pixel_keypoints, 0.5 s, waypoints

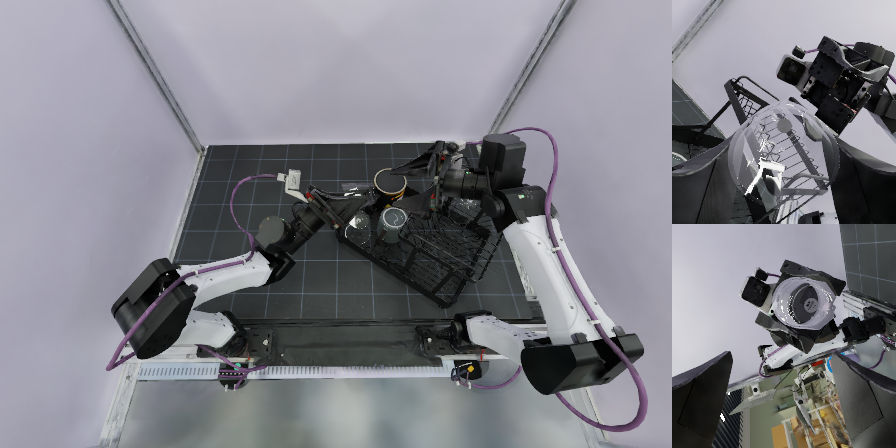R 129 -77 596, -87 -18 45, 20 71 67, 79. L 48 -61 641, 72 -69 -5, 15 23 -96, 61. Camera 856, -2 -50 -87

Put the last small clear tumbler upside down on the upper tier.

R619458502558412484559473495 L483506475521447487519444427
